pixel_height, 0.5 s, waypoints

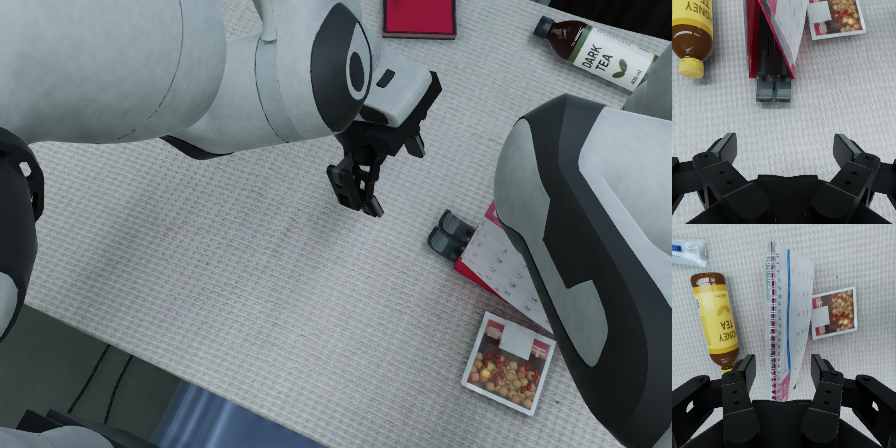R 249 654 243, 0 100 0, -56 0 -83, 50. L 71 768 343, 36 90 -25, -56 -1 -83, 85. Camera 885, 0 94 35, 100 0 0

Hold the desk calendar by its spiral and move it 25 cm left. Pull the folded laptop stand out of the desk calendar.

R589223229500500500500 L425205079499500499500
